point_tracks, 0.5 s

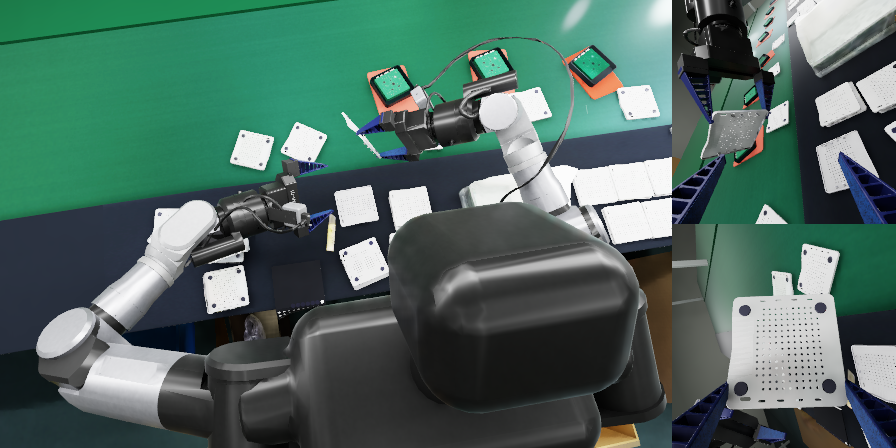R 80 -184 890, -84 3 54, 52 35 78, 101. L -20 -75 848, 87 -29 40, 11 90 41, 103. Camera 1022, 1 -24 -97
0: (420.8, 135.5, 0.824)
1: (358.3, 129.6, 0.843)
2: (382.0, 156.5, 0.937)
10: (275.6, 204.5, 0.800)
11: (330.0, 215.5, 0.874)
12: (323.2, 162.5, 0.823)

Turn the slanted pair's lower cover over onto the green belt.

0: (406.4, 129.5, 0.865)
1: (351.3, 130.9, 0.916)
2: (381.5, 142.6, 0.990)
10: (288.6, 231.6, 0.813)
11: (338.2, 245.0, 0.892)
12: (330.5, 192.1, 0.868)
